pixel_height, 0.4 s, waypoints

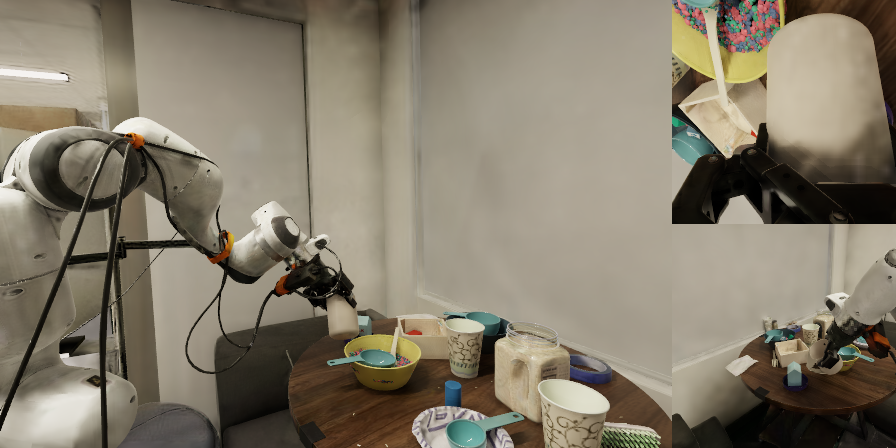R 14 285 863, 58 81 9, -70 44 56, 79. Camera 406, 0 6 100, 100 2 0

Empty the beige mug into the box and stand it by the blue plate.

R335312116524505501460
